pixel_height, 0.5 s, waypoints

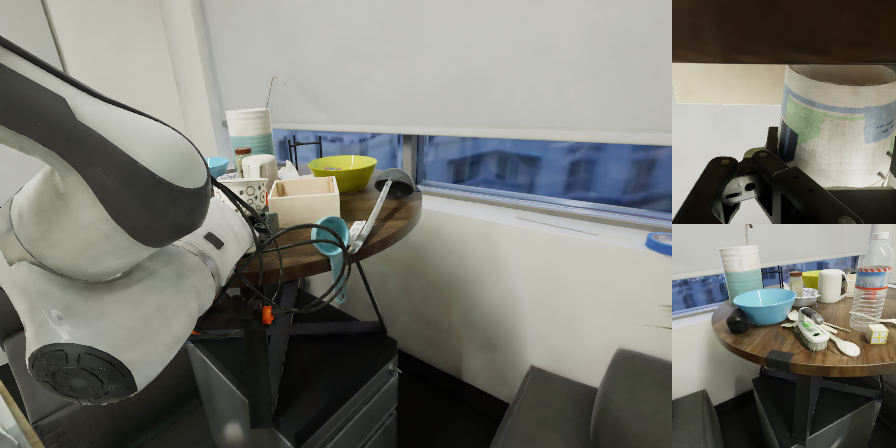R -159 182 523, 8 1 100, -100 -1 8, 73. Camera 246, -2 37 93, 100 5 0

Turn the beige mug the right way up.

R243222052497498499516
